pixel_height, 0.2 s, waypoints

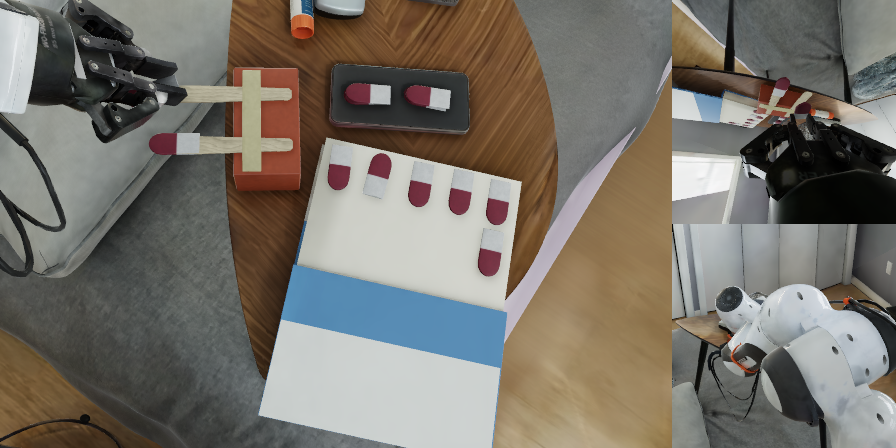R -147 534 285, 60 76 24, -36 -1 93, 25. Camera 629, 3 96 27, 100 -3 0

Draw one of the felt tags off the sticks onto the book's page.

R196104080503468503475
